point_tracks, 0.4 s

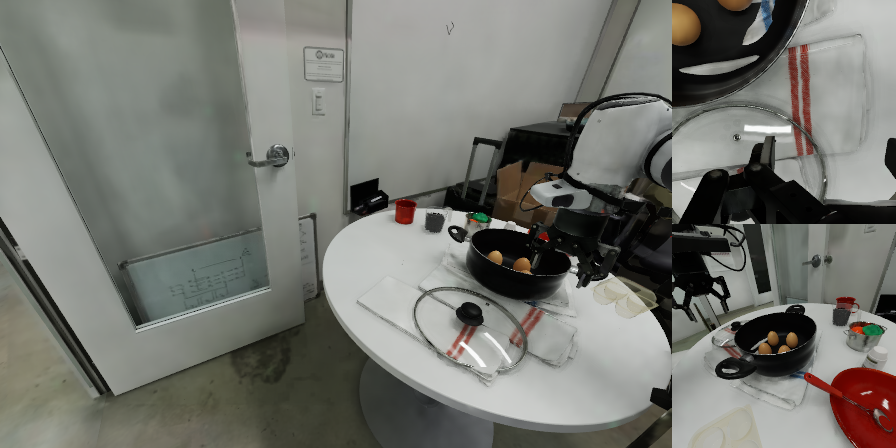R 470 111 571, 4 89 46, 54 37 -76, 76. Camera 516, 1 -89 -46
0: (576.9, 226.3, 0.516)
1: (531.3, 265.1, 0.607)
2: (583.6, 288.2, 0.535)

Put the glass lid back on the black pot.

0: (533.7, 225.0, 0.518)
1: (493.1, 263.2, 0.609)
2: (540.1, 286.7, 0.538)
